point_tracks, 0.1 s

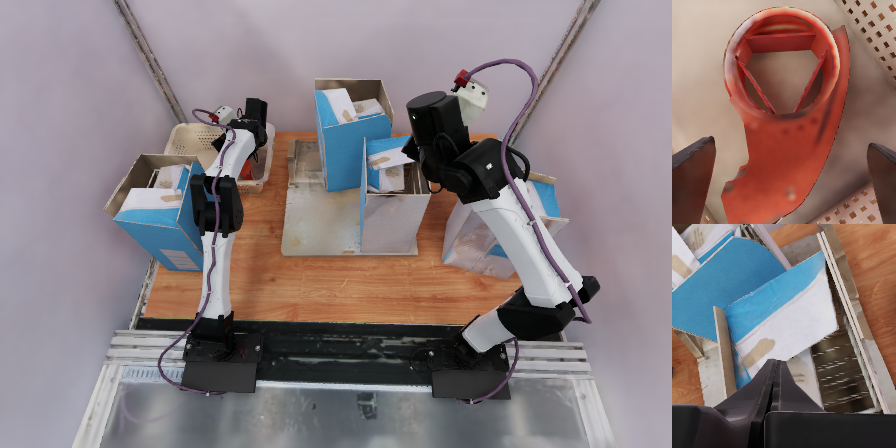R 166 -171 706, 12 -57 81, 90 40 15, 0. L -313 -225 1132, -62 -5 78, 57 -72 40, 87. Camera 952, -2 -51 -86
0: (423.9, 164.5, 0.609)
1: (414.6, 136.3, 0.705)
2: (423.2, 140.7, 0.708)
10: (254.9, 149.9, 1.038)
11: (249.6, 143.5, 1.154)
12: (227.0, 164.9, 1.111)

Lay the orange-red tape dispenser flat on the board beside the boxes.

0: (424.1, 164.5, 0.608)
1: (414.6, 136.4, 0.704)
2: (423.3, 140.8, 0.707)
10: (254.6, 154.4, 1.078)
11: (249.5, 147.9, 1.194)
12: (227.7, 168.7, 1.151)
